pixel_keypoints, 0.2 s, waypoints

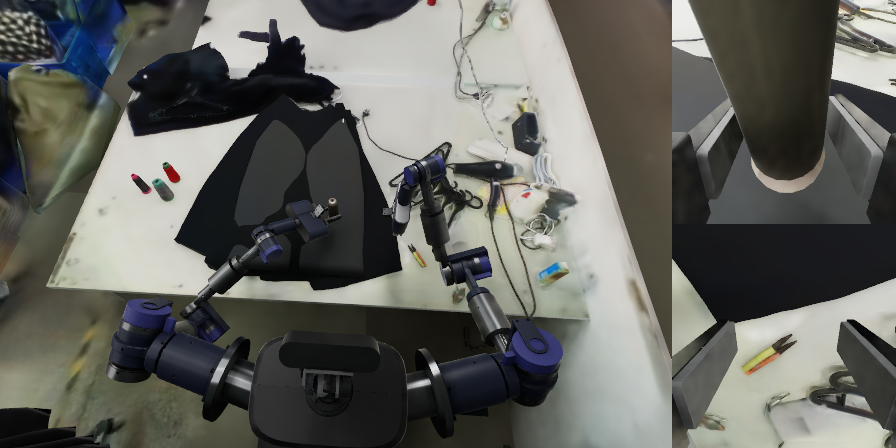R 217 6 1309, 1 47 88, 17 -87 46, 55. L -6 -43 1357, 77 -24 60, 54 75 -39, 42. Camera 1327, 1 -47 -88

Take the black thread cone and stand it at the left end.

R574497515565531518573511510 L445485507471472517468467504
